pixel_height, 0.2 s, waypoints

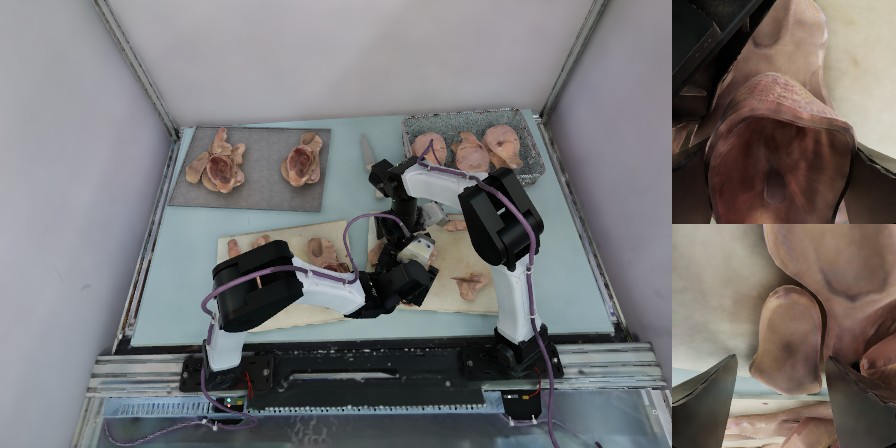R 74 905 494, 2 100 -8, 31 -8 -95, 64. L 114 903 411, 43 58 70, 84 4 -54, 75. Camera 931, -5 85 53, 100 6 0

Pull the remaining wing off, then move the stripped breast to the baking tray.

R388246026500500500465 L406281019495502503478
